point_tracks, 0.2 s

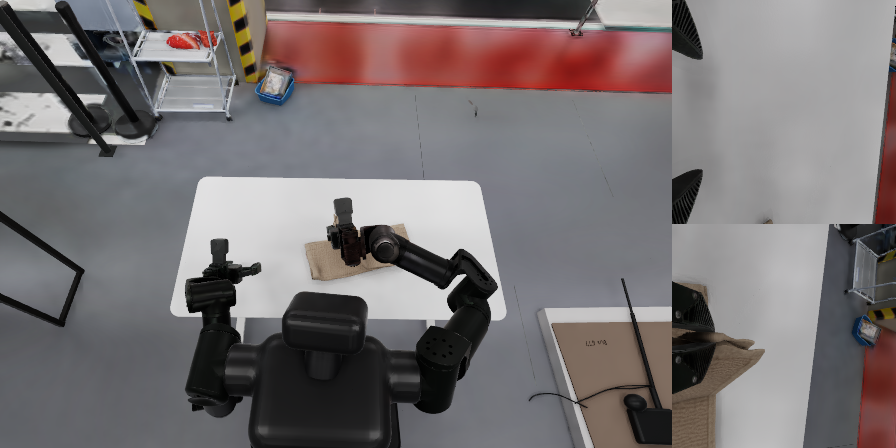R -1 10 1270, -17 -21 96, 98 -15 14, 9. L -319 136 1373, 21 -18 96, 98 3 -20, 95. Camera 1332, 2 -48 -87
0: (342.3, 235.9, 1.155)
1: (331.4, 227.8, 1.268)
2: (339.9, 226.5, 1.272)
10: (231.8, 271.9, 1.258)
11: (262.5, 262.8, 1.362)
12: (232.6, 261.1, 1.385)

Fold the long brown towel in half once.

0: (327.0, 245.3, 1.185)
1: (319.7, 237.0, 1.300)
2: (325.5, 235.9, 1.302)
